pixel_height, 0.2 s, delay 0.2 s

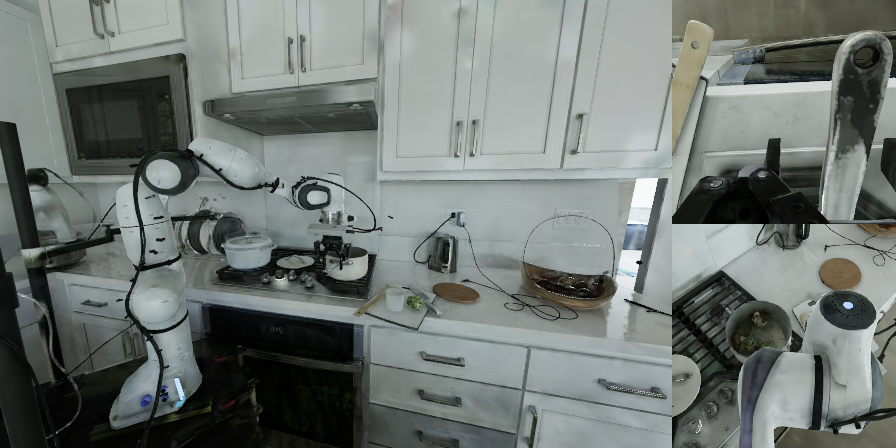R -14 312 863, 0 100 0, -96 0 29, 60. Camera 473, 0 17 99, 100 0 0

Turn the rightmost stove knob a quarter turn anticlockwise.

R332264174500500500498
